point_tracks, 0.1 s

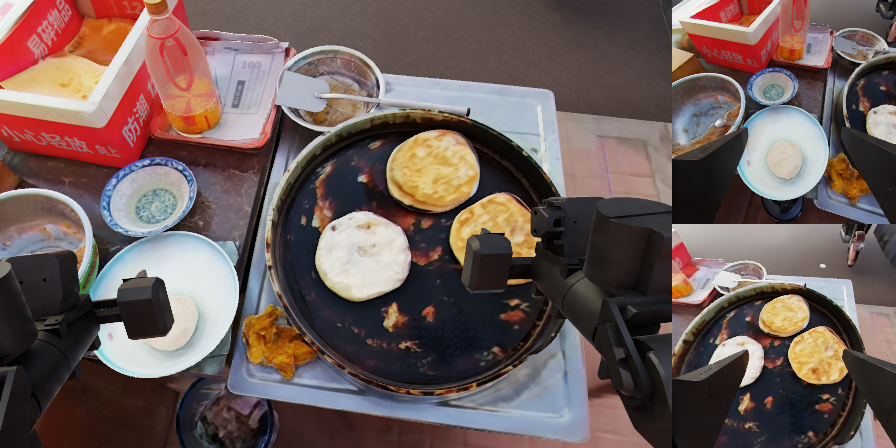R 229 14 532, -7 -40 91, 100 -2 6, 86. L -274 69 506, -9 -38 92, 99 -10 5, 86. Camera 753, 0 -46 -89
0: (577.1, 286.9, 0.422)
1: (479.1, 236.2, 0.529)
2: (562.1, 234.2, 0.535)
10: (49.8, 348.3, 0.395)
11: (149.0, 277.8, 0.509)
12: (57.3, 287.9, 0.503)

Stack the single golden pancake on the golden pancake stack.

0: (575.1, 284.4, 0.428)
1: (480.6, 230.6, 0.533)
2: (561.0, 238.4, 0.543)
10: (49.8, 348.4, 0.395)
11: (149.2, 277.8, 0.509)
12: (57.1, 287.9, 0.503)
